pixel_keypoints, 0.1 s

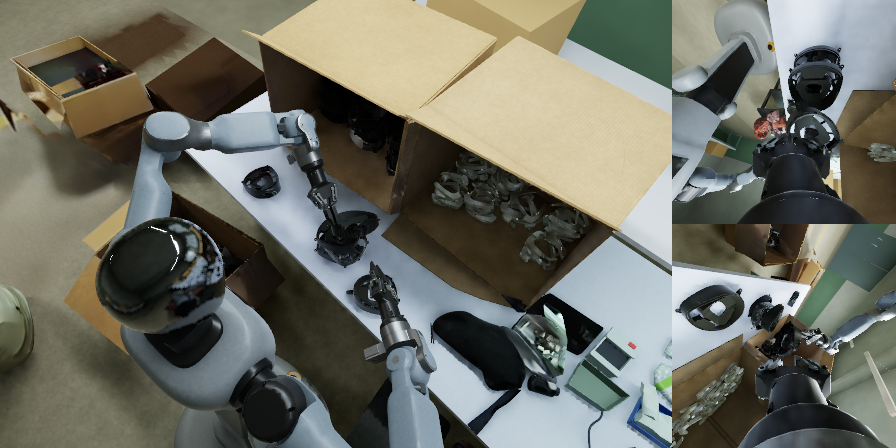R 106 116 1123, -19 -72 67, -62 -44 -65, 23. L -3 -1 1221, 36 92 14, 77 -38 51, 9. Camera 1276, 0 -52 -85

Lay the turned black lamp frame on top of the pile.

R552619497545569500534558496 L484444482498497506492500512
